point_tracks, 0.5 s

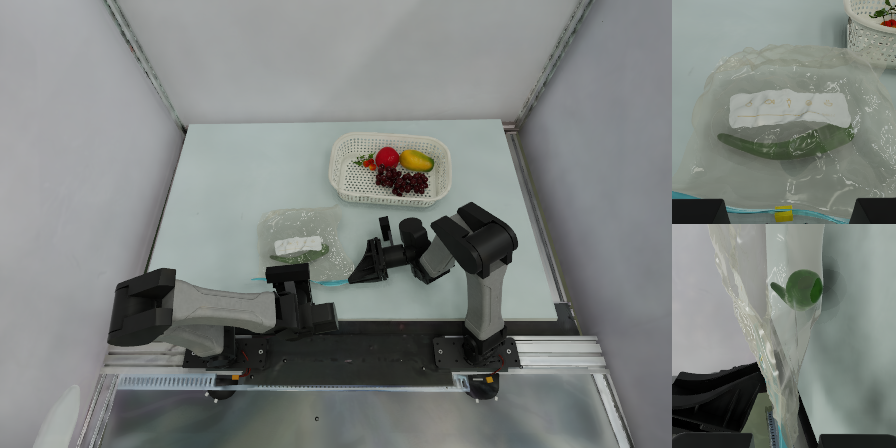R 44 145 953, -97 21 14, 22 49 84, 7. L -96 161 938, -5 -50 87, 99 -10 0, 25. Camera 955, -3 -50 -87
0: (399.3, 271.5, 0.937)
1: (352.2, 278.3, 0.942)
2: (354.1, 282.2, 0.965)
10: (296.4, 321.6, 0.835)
11: (307.0, 286.4, 0.939)
12: (289.5, 288.2, 0.938)

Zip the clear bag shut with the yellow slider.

0: (399.3, 271.5, 0.937)
1: (352.3, 278.3, 0.942)
2: (354.2, 282.1, 0.965)
10: (295.6, 318.4, 0.839)
11: (306.0, 284.1, 0.944)
12: (288.7, 285.5, 0.943)
